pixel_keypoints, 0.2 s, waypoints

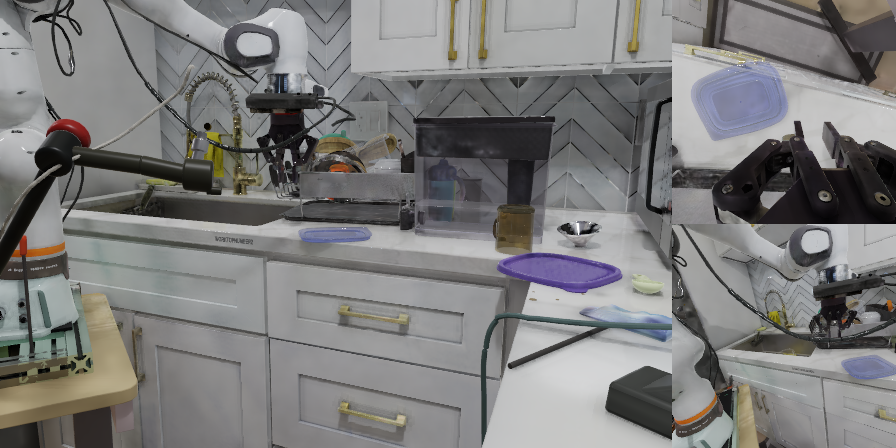R -104 -102 1177, 0 99 17, -98 -4 19, 27. Camera 252, 0 -98 -19

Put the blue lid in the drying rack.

R458379507468461510450461509
